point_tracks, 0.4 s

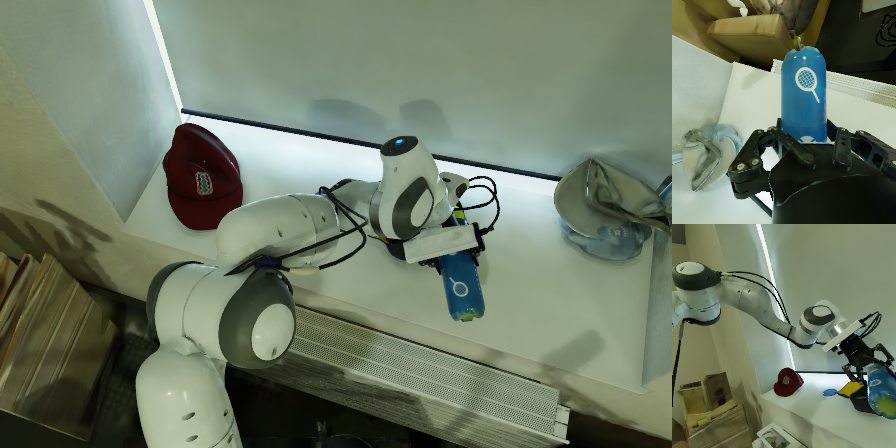R 256 88 1235, 43 66 62, -90 26 34, 73. Camera 1282, 0 -46 -89
0: (439.9, 228.4, 1.161)
1: (480.2, 260.8, 1.219)
2: (436.8, 271.4, 1.251)

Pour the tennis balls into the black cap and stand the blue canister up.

0: (424.8, 238.6, 1.120)
1: (445.3, 259.8, 1.218)
2: (419.5, 264.7, 1.229)
